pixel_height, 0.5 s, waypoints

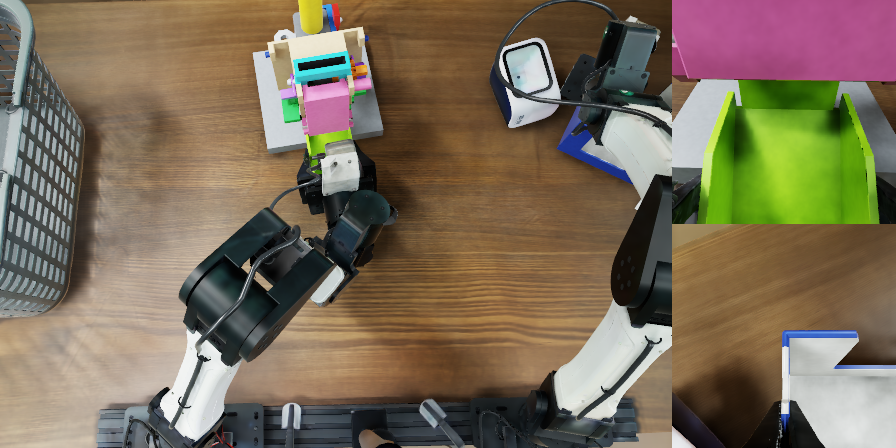R 419 803 486, 35 70 63, 88 0 -48, 3. L -10 839 373, -17 24 96, 98 -2 18, 71. Camera 903, 0 96 29, 100 0 0

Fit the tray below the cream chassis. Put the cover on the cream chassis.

R599079100500500500497 L330142065500500500459
